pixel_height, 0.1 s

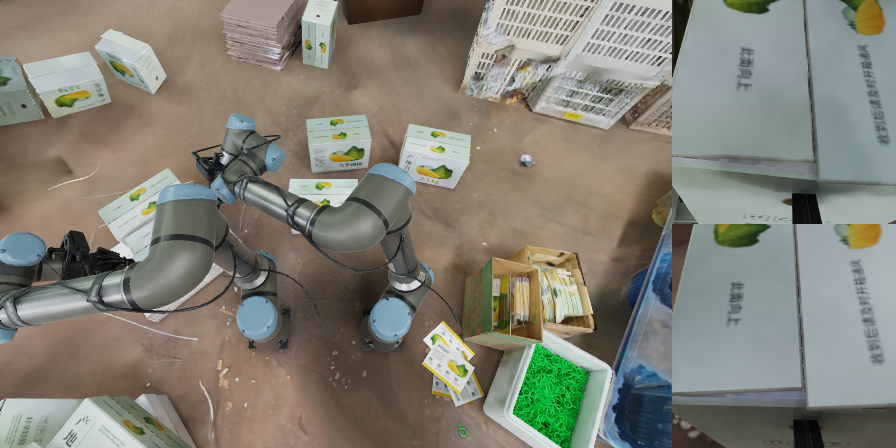R -410 888 528, -45 75 -48, -67 7 74, 0. L -627 887 333, 58 74 34, 66 -17 -74, 0. Camera 1151, 0 89 46, 100 0 0

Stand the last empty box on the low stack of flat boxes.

R214208260499499501499 L133263262501499500501
